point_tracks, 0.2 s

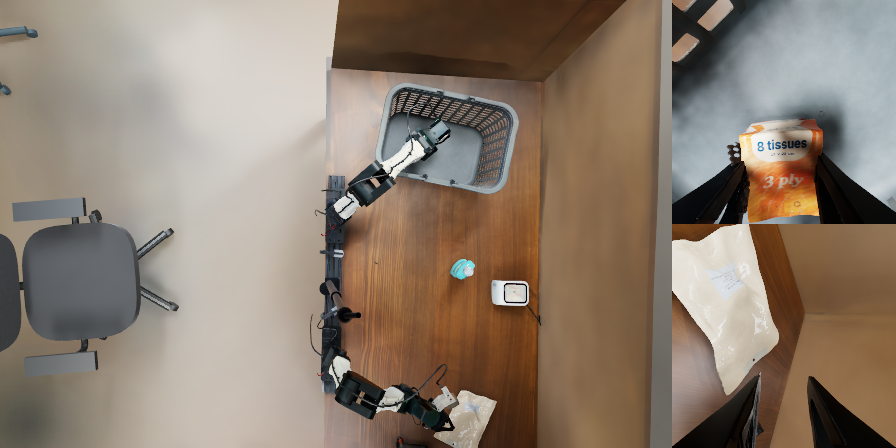R 389 694 1878, 73 53 43, 29 34 -90, 36. L 306 -286 1948, 15 -14 98, 63 78 2, 50. Camera 2009, 3 -2 -100
0: (425.5, 410.7, 1.826)
1: (444.4, 418.6, 1.903)
2: (452.0, 429.3, 1.853)
10: (421.0, 144.4, 1.831)
11: (427.0, 152.1, 1.948)
12: (414.8, 137.0, 1.947)

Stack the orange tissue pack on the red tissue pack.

0: (425.6, 410.8, 1.826)
1: (444.4, 418.6, 1.903)
2: (452.1, 429.4, 1.853)
10: (420.2, 144.0, 1.832)
11: (426.1, 150.7, 1.949)
12: (415.1, 137.3, 1.949)
